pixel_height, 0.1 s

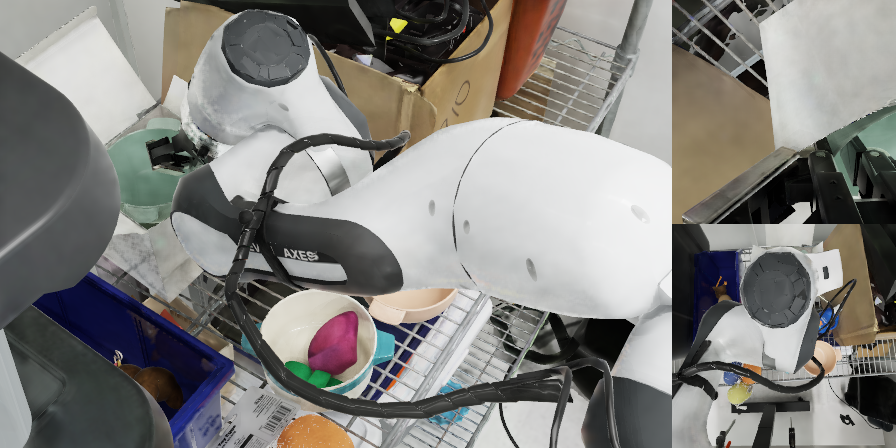R -155 749 698, -29 85 44, -92 -12 -38, 15. Camera 872, 0 78 63, 100 0 0

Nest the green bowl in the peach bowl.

R196158128501500500500
